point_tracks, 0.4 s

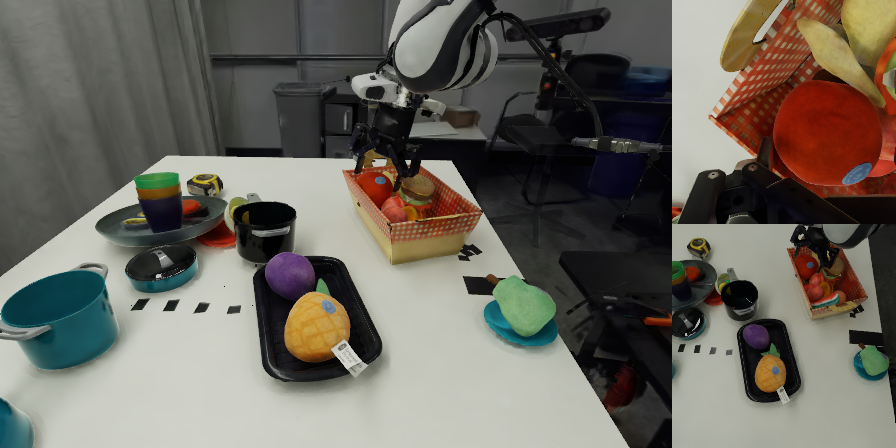R 83 -87 785, -19 81 56, 81 45 -38, 88. Camera 399, 0 -88 -48
0: (391.9, 126.6, 0.718)
1: (354.4, 171.6, 0.805)
2: (398.9, 192.9, 0.764)

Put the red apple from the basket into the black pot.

0: (389.6, 130.5, 0.724)
1: (353.4, 174.6, 0.813)
2: (397.8, 195.5, 0.773)
